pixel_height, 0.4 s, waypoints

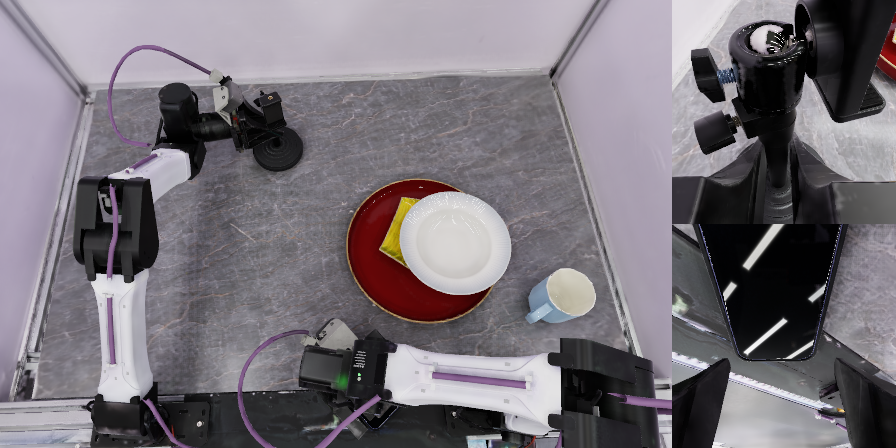R 63 804 16, 1 100 0, 72 0 69, 85. L -135 761 545, 97 5 23, 23 -1 -97, 15. Camera 848, -1 92 39, 100 1 0

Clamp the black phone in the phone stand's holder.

R376401030500500499501 L276127087499500500485
